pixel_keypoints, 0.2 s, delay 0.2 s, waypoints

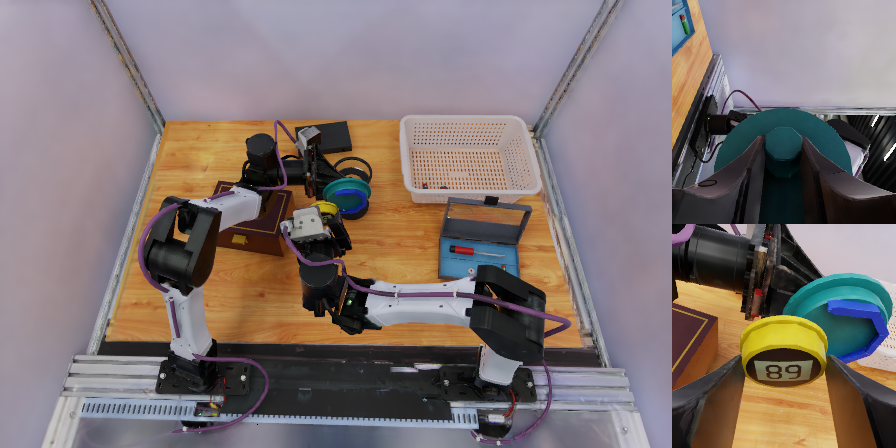R -28 -11 845, -4 -86 50, 97 -16 -20, 58. L 22 -84 902, 100 -2 0, -1 -52 -85, 24. Camera 976, -2 -50 -86

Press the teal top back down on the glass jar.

R490560514478483510495478519 L455443500510437511510445488
